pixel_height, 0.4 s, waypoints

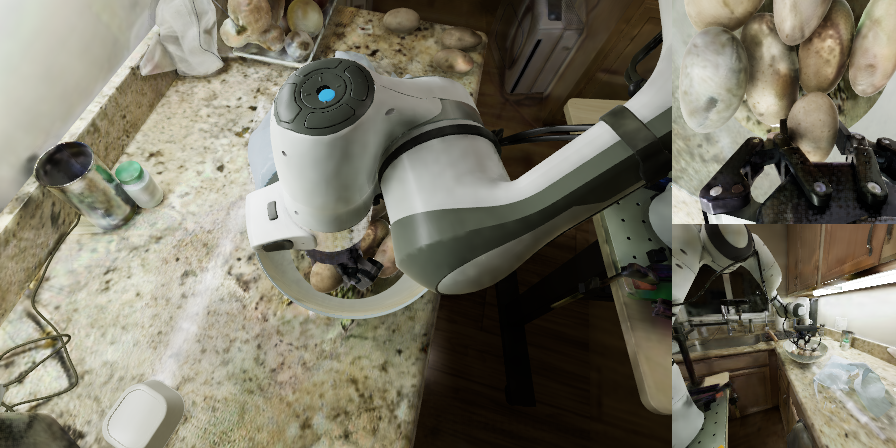R -8 530 200, 0 100 0, 83 0 -56, 51. Camera 585, -1 89 46, 100 1 0

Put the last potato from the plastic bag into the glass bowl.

R333269057500499500514
